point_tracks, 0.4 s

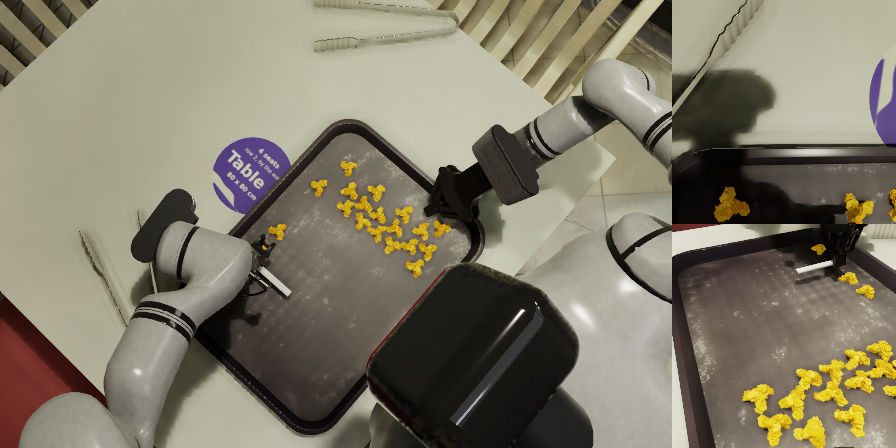R 146 -22 1025, -60 43 68, -44 -88 17, 0. L -118 60 992, 6 10 99, 65 -76 4, 8. Camera 1017, 0 -18 -98
0: (491.4, 172.1, 0.944)
1: (434.9, 215.6, 1.023)
2: (428.8, 204.1, 1.026)
10: (239.3, 261.5, 0.872)
11: (261.9, 257.8, 0.992)
12: (249.6, 272.0, 0.991)

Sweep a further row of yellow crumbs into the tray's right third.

0: (491.4, 172.0, 0.944)
1: (434.9, 215.5, 1.023)
2: (428.8, 203.9, 1.026)
10: (207.1, 283.5, 0.867)
11: (228.7, 281.7, 0.987)
12: (219.6, 292.0, 0.985)
